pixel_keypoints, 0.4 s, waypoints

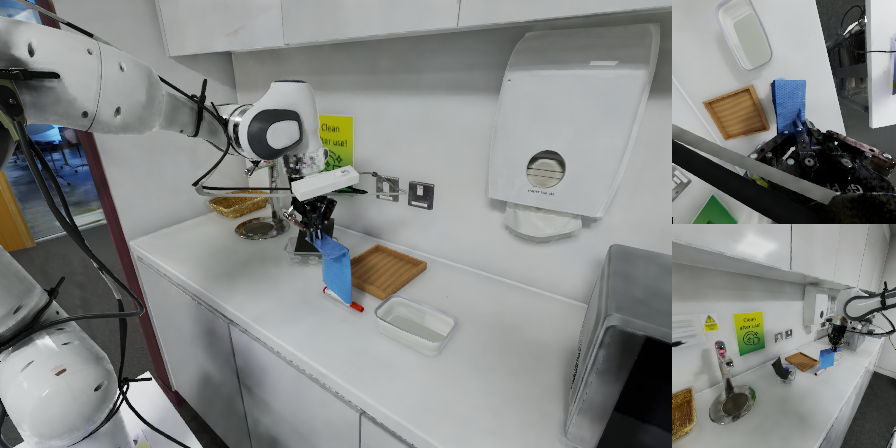R -48 33 793, 11 88 46, -87 31 -38, 9. Camera 569, -2 -91 -41

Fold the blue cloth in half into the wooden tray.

R472450501483519498475523502
